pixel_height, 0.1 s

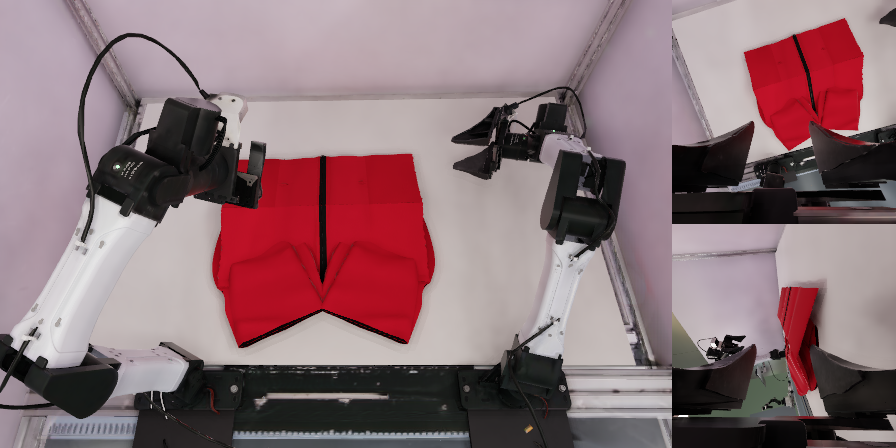R 254 848 660, -91 21 35, 19 98 -8, 79. L -187 639 440, 18 73 66, 96 1 -27, 81. Camera 954, -2 87 49, 100 3 0

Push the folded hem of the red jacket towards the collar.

R460148118504498500501 L232183315500500500501
